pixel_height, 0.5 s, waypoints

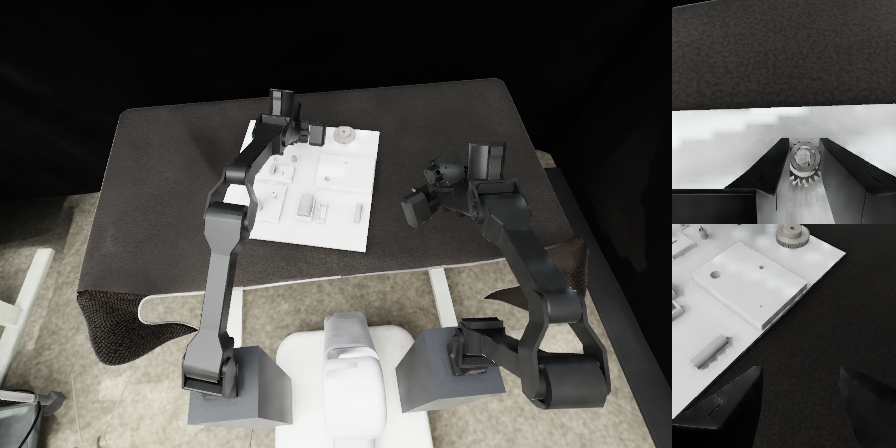R 172 675 463, -40 65 65, 85 0 52, 38. L -129 810 758, 13 67 73, 98 0 -18, 12. Camera 841, -2 87 49, 100 2 0

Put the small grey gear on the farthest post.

R425187166500500500501 L298129030500500500515
